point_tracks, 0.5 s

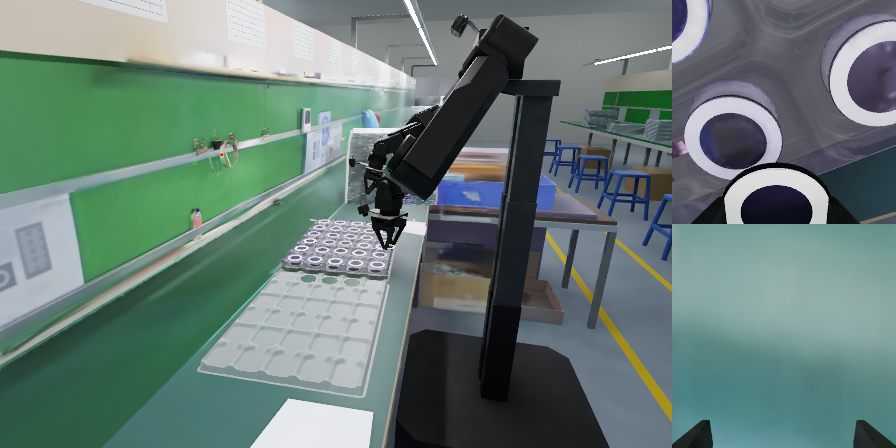R 125 -133 1546, -26 91 31, 8 -30 95, 57. L 153 57 1148, 1 96 28, 63 -22 74, 38. Camera 472, 0 -95 -31
0: (377.2, 160.2, 1.509)
1: (368.0, 192.0, 1.510)
2: (368.1, 187.7, 1.583)
10: (390.0, 203.5, 1.114)
11: (394.0, 241.3, 1.170)
12: (383.3, 246.5, 1.127)

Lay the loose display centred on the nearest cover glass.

0: (377.2, 160.2, 1.509)
1: (368.0, 192.0, 1.510)
2: (368.1, 187.8, 1.583)
10: (377.4, 204.4, 1.076)
11: (381.3, 243.4, 1.132)
12: (370.0, 248.4, 1.093)
